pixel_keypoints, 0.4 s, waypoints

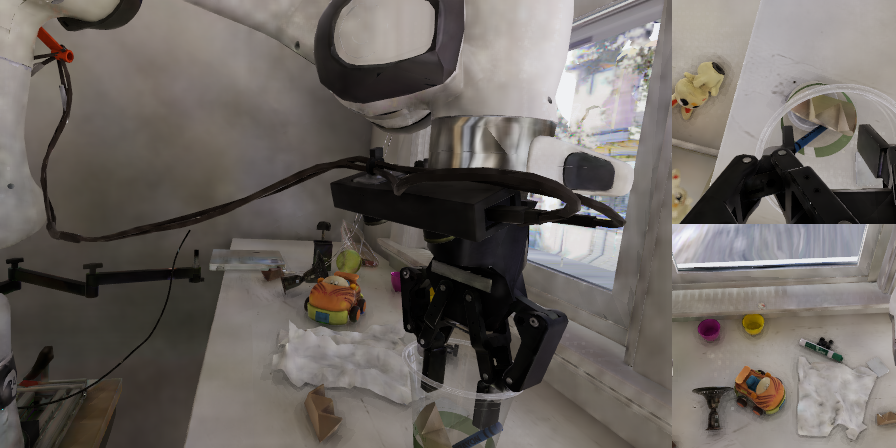R 100 140 318, -7 99 13, -53 -15 83, 52. Camera 255, 8 -99 -14

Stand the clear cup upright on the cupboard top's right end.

R637543503653789513591728493
